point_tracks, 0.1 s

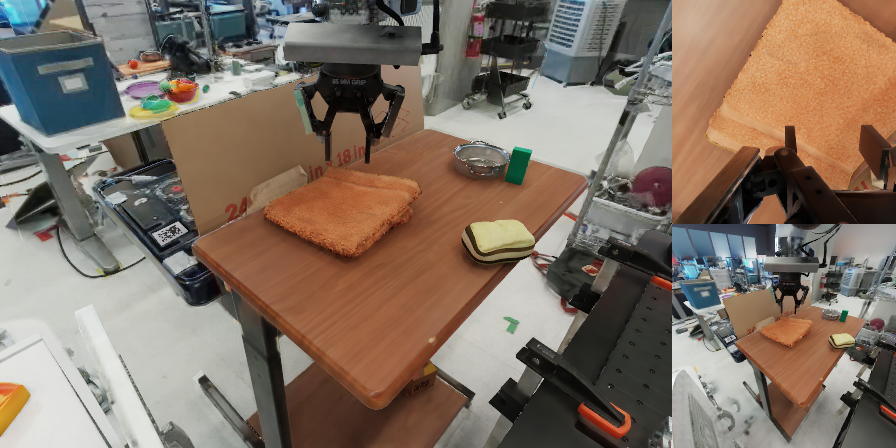R 17 -98 553, 0 81 59, -99 -7 8, 50. Camera 343, -1 -82 -58
0: (350.2, 64.1, 0.483)
1: (373.0, 155.1, 0.550)
2: (323.2, 152.5, 0.556)

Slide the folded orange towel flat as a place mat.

0: (341.8, 67.2, 0.489)
1: (366.5, 157.6, 0.553)
2: (317.1, 154.7, 0.562)
